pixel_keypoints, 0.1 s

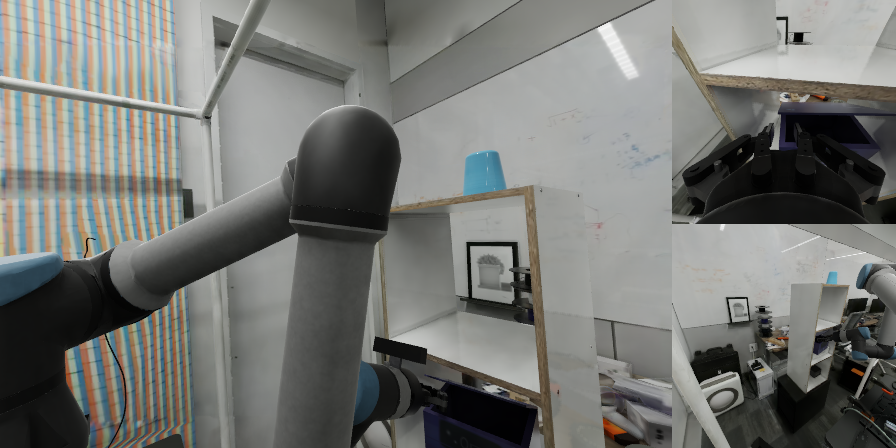R 183 341 558, 60 42 68, 76 -7 -64, 32. Camera 254, -7 -100 3

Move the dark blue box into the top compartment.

R562749508575752500600766500
